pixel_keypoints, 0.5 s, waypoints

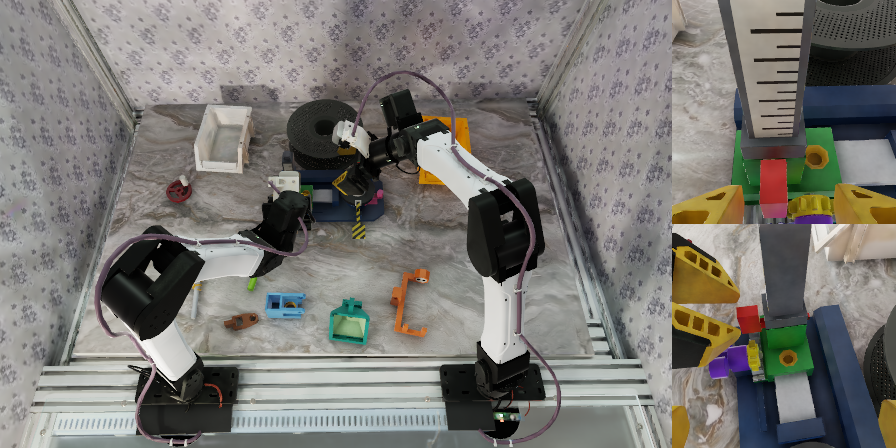R 10 -124 970, -79 20 58, 14 -87 48, 80. L -99 -59 1013, 5 -54 84, 100 1 -6, 35. Camera 947, -1 -49 -87

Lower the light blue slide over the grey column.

R552391499502445498508387501 L423525450459487450432477457
